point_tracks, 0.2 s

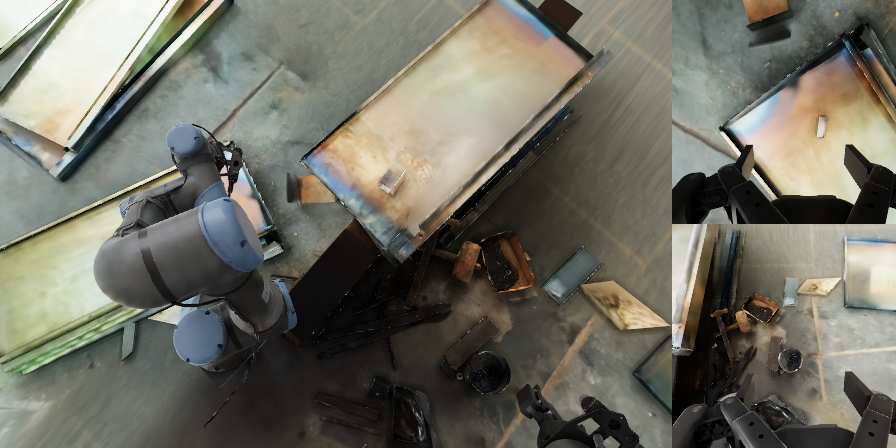R 373 313 856, 31 -10 95, 73 66 -17, 88. L -318 -128 1388, 3 17 98, -15 97 -17, 88. Camera 1511, 0 -26 -97
0: (564.3, 445.1, 0.742)
1: (530.6, 386.0, 0.865)
2: (581.7, 431.8, 0.847)
10: (207.9, 164.7, 1.270)
11: (216.7, 196.3, 1.379)
12: (223.9, 158.7, 1.397)

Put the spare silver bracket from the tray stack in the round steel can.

10: (203.7, 178.7, 1.311)
11: (208.8, 209.6, 1.416)
12: (221.3, 174.5, 1.439)
